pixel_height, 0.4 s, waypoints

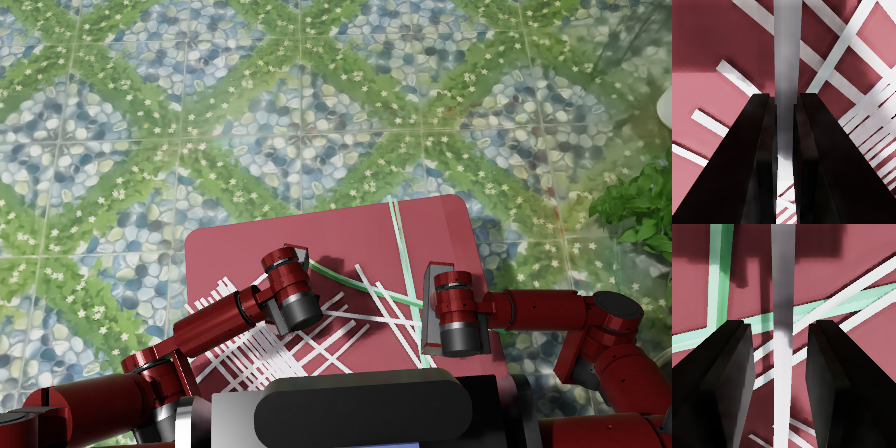R 173 1152 263, 1 100 0, -10 0 -100, 22. L -94 1165 301, 0 100 0, -20 0 -98, 6. Camera 1246, -1 93 38, 100 1 0

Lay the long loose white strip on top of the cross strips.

R431320114500500501499 L292305081500500500494
